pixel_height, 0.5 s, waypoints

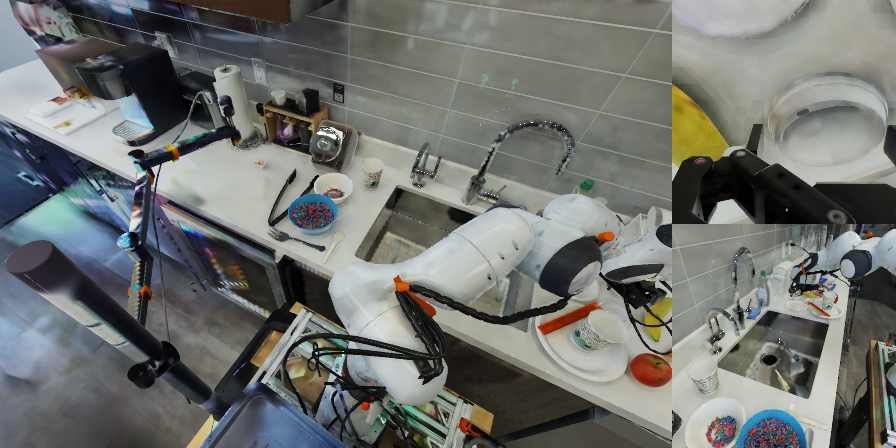R 900 859 474, 40 91 12, -32 1 95, 88. Camera 1052, 0 76 65, 100 0 0

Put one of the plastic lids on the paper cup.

R627287189501501501501
